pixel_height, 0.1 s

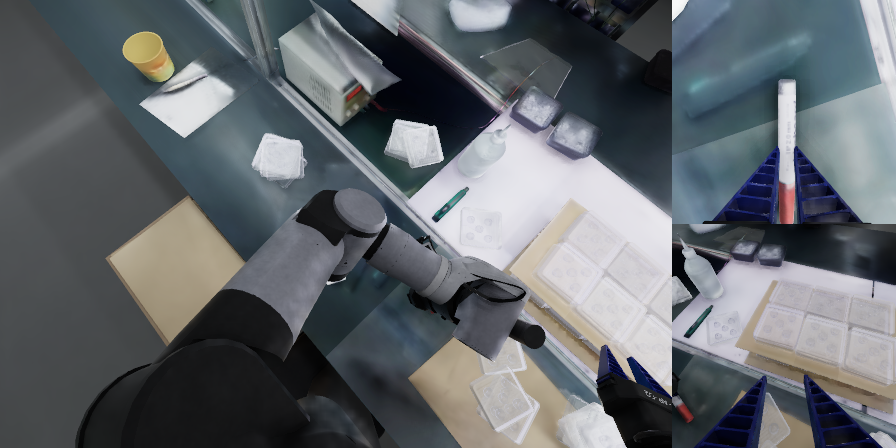R 455 512 -75, 35 61 71, 90 -1 -43, 39. L 208 738 60, -12 95 28, 91 0 40, 16. Camera 751, 0 96 28, 100 0 0

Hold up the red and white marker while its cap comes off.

R620356239500500500501 L422282025500501500484
